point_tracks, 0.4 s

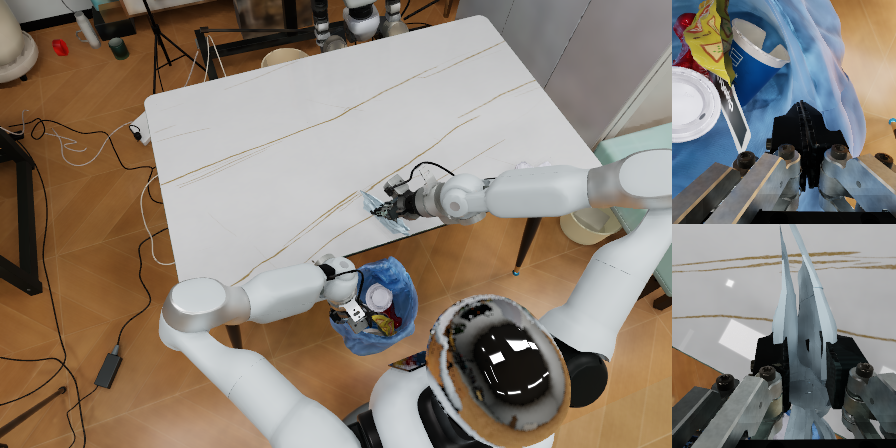R 107 -37 1255, -55 8 83, 70 -51 51, 21. L 40 277 1337, 14 50 86, -82 55 -19, 4. Camera 1936, 0 -48 -88
0: (406.4, 205.0, 1.155)
1: (371.1, 213.9, 1.245)
2: (381.1, 206.4, 1.265)
10: (345.1, 306.8, 1.234)
11: (346.8, 323.9, 1.335)
12: (353.6, 319.0, 1.340)

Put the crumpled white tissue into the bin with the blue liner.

0: (411.2, 226.6, 1.150)
1: (375.6, 231.5, 1.239)
2: (380.2, 227.6, 1.250)
10: (345.0, 306.9, 1.234)
11: (347.3, 323.4, 1.335)
12: (353.0, 319.3, 1.339)
